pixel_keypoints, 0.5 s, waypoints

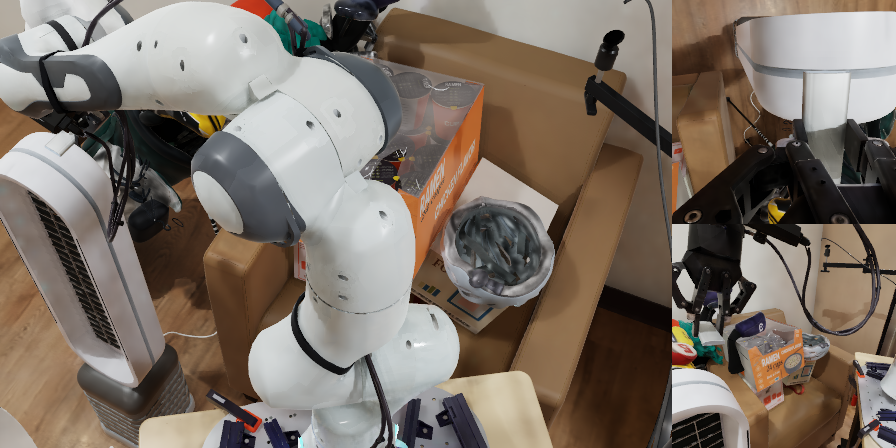R -414 -147 1230, -21 51 84, -84 -53 11, 31. Camera 1306, 0 -61 -79

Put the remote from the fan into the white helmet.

R285298503291377504281367501
